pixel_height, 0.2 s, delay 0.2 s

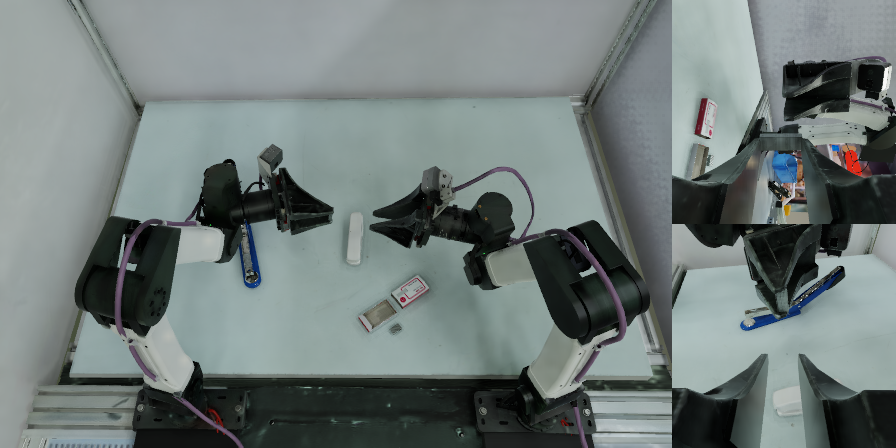R 48 778 471, -98 -9 20, 20 0 98, 26. L -52 782 492, 97 8 24, 11 -99 -9, 33. Camera 961, -3 86 51, 100 4 0

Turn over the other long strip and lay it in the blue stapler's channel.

R334247154494524488501 L293211164525524534495
